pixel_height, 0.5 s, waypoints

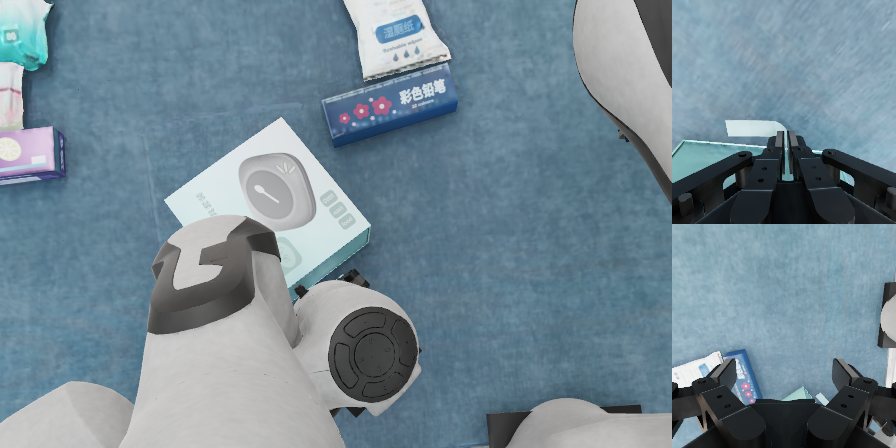R 243 588 270, -1 100 -1, 3 -1 -100, 85. L -28 870 113, -17 96 22, -71 4 -70, 3. Camera 903, 0 97 24, 100 0 0

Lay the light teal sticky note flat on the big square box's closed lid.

L309314036500500501497
